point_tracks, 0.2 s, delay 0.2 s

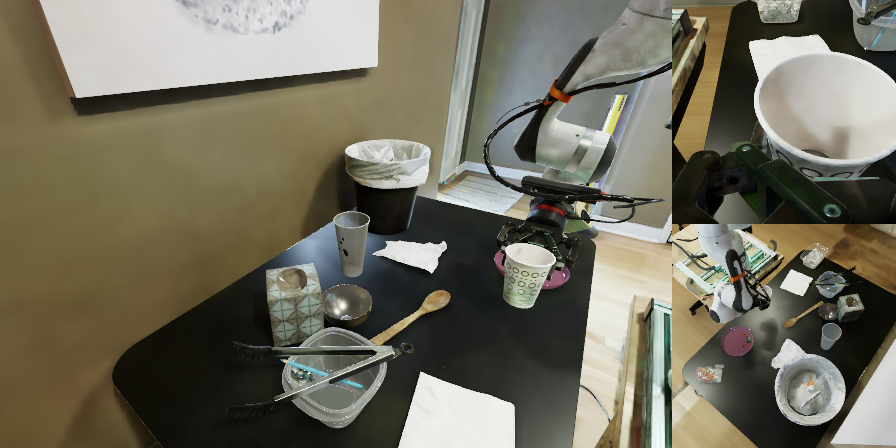R 390 95 668, -55 76 -36, -76 -27 59, 81. Camera 567, -3 -88 -47
0: (543.7, 226.0, 0.711)
1: (553.8, 279.1, 0.638)
2: (499.6, 261.9, 0.697)

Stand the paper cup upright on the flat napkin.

0: (542.6, 238.4, 0.654)
1: (551.1, 298.9, 0.584)
2: (492.8, 277.1, 0.644)
